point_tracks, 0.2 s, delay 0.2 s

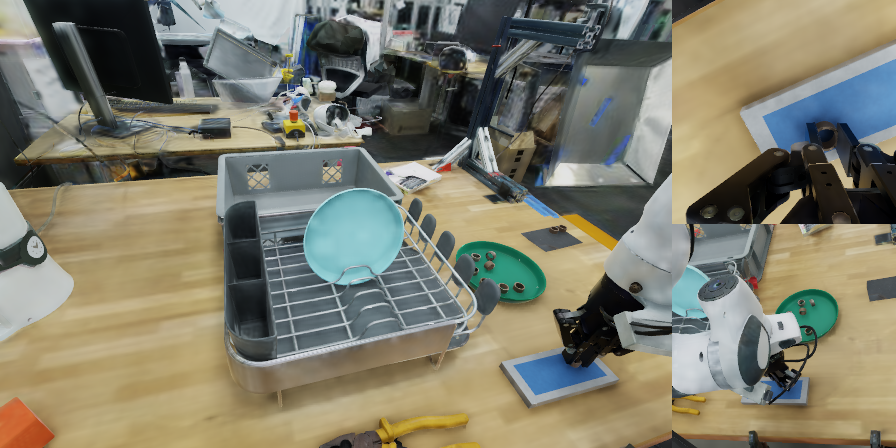R 381 209 513, -5 81 59, -98 -14 11, 18. Camera 480, 5 -81 -58
0: (620.9, 306.1, 0.442)
1: (590.8, 358.6, 0.511)
2: (564.8, 354.0, 0.515)

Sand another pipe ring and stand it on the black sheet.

0: (643.4, 308.0, 0.439)
1: (604.9, 360.2, 0.507)
2: (591.1, 358.0, 0.509)
